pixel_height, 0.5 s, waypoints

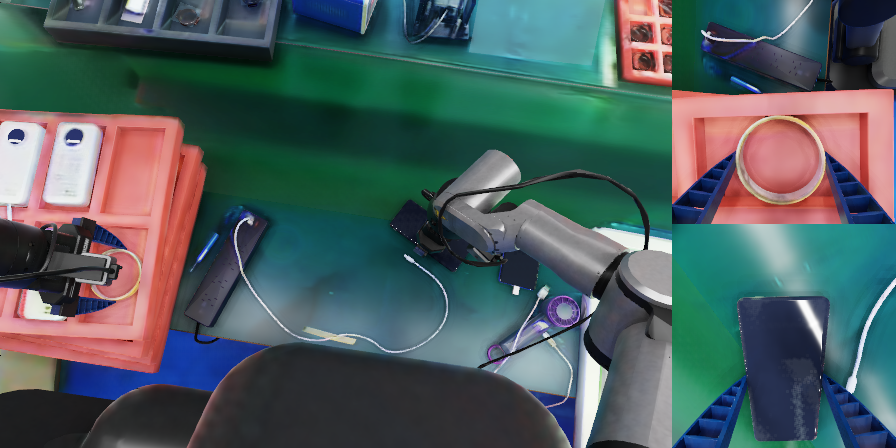R 195 933 211, 1 100 0, -61 0 -79, 73. L -374 778 107, 35 94 -2, -11 2 -99, 86. Camera 948, 0 97 24, 100 0 0

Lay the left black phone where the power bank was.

R432232048500503500459 L112274170500500501510
